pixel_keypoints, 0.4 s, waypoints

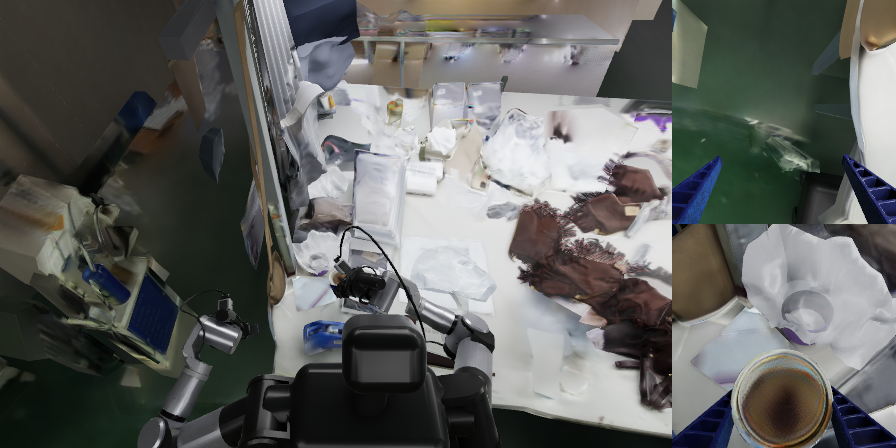R 6 203 1342, -56 -4 83, 66 -62 41, 68. L -340 378 1265, -5 23 97, 98 -19 10, 102. Camera 1356, -3 -57 -82

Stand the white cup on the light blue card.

R499595541474602534485579533 L395665500422656500384669500
